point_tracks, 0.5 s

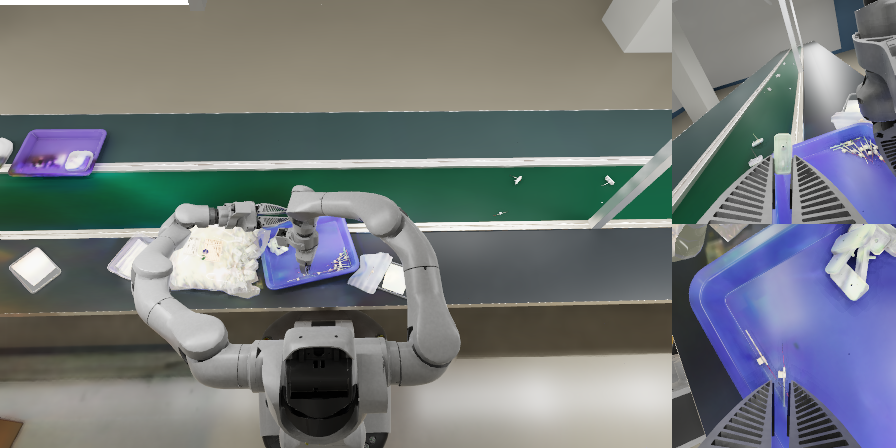R -105 164 1413, -3 60 80, 25 -77 59, 14. L -171 -30 1394, 92 -2 40, 13 96 -25, 17. Camera 1326, 1 -53 -85
0: (305.6, 251.6, 1.317)
1: (305.2, 274.0, 1.403)
2: (308.0, 265.9, 1.423)
10: (253.6, 215.9, 1.346)
11: (288.1, 220.5, 1.389)
12: (287.1, 210.5, 1.399)

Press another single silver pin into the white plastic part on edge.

0: (305.9, 253.2, 1.326)
1: (305.5, 275.4, 1.412)
2: (308.3, 267.1, 1.432)
10: (253.6, 215.9, 1.346)
11: (287.9, 218.2, 1.392)
12: (287.3, 212.8, 1.397)
